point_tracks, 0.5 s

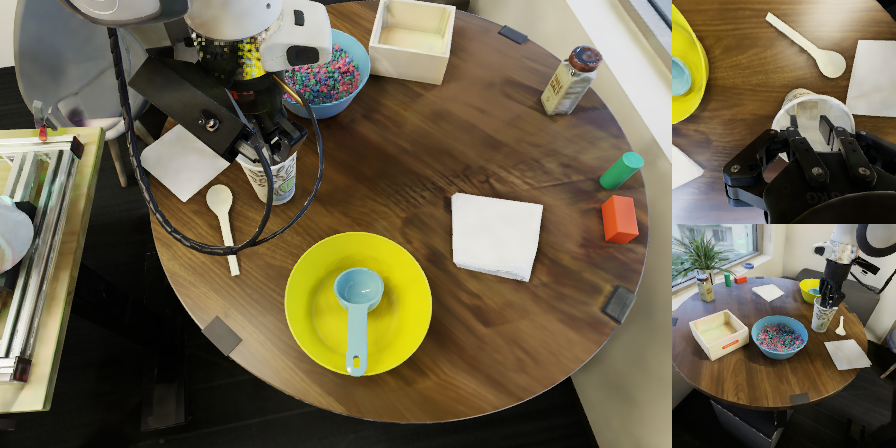R -92 -96 577, 0 46 89, -76 -58 29, 34. Camera 563, 0 -46 -89
0: (251.8, 85.9, 0.470)
1: (281.8, 163.0, 0.569)
2: (253.2, 142.0, 0.585)

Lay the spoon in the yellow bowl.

0: (235.5, 58.3, 0.419)
1: (273.2, 144.8, 0.520)
2: (239.0, 124.7, 0.533)
